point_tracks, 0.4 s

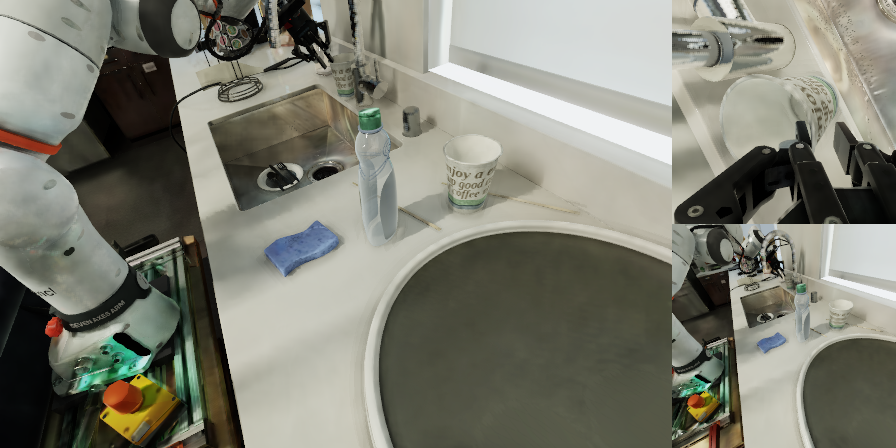R -27 -479 970, 62 64 45, -76 38 52, 25. Camera 415, -18 -72 -67
0: (299.6, 24.9, 0.915)
1: (332.7, 57.0, 0.958)
2: (321.4, 66.6, 0.981)

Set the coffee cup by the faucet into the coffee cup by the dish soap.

0: (293.6, 31.2, 0.918)
1: (327.3, 62.5, 0.961)
2: (316.2, 72.0, 0.985)
